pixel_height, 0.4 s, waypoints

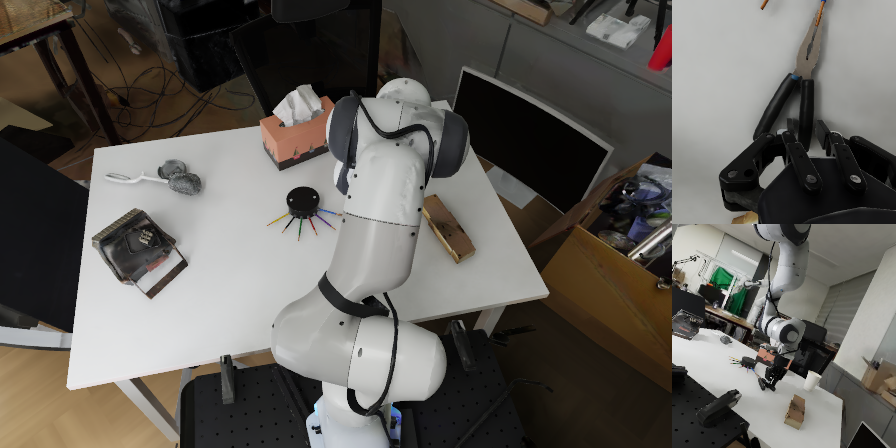R 131 1129 892, 0 100 -1, 12 1 99, 36. Camera 1146, 0 79 61, 100 0 0

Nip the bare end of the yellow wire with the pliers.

R383218018500500500501
